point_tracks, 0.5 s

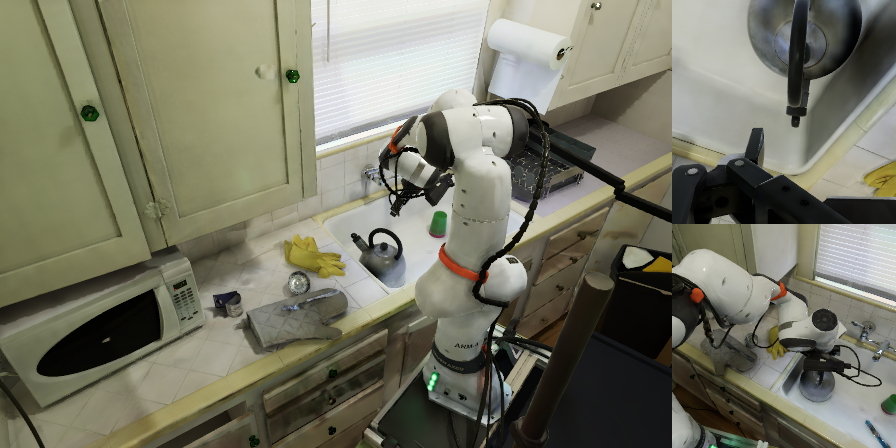R 215 -54 1575, -25 59 77, -55 57 -61, 89. Camera 1105, 0 -79 -61
0: (412.1, 185.1, 1.483)
1: (406.2, 199.7, 1.608)
2: (391.4, 217.1, 1.542)

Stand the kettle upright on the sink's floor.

0: (412.2, 184.8, 1.479)
1: (406.3, 199.4, 1.605)
2: (391.4, 216.7, 1.538)
